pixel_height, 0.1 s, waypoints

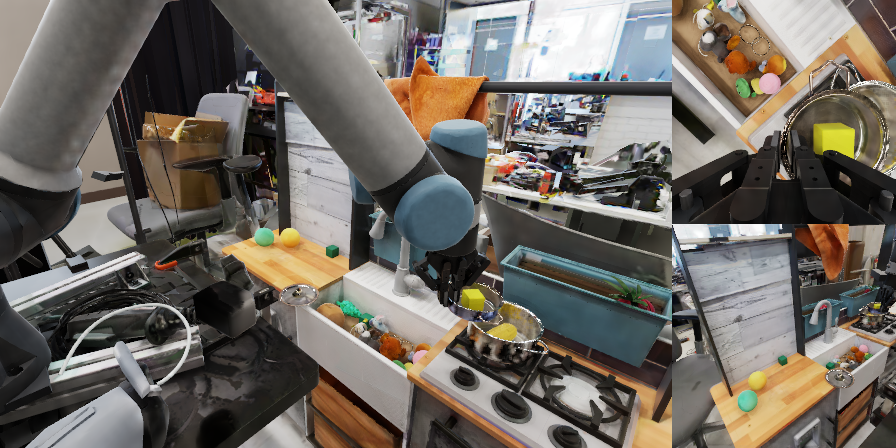R 201 354 520, 10 99 11, 99 -11 5, 8. Camera 504, 0 38 92, 100 0 0

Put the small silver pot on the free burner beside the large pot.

R530326150500491500492
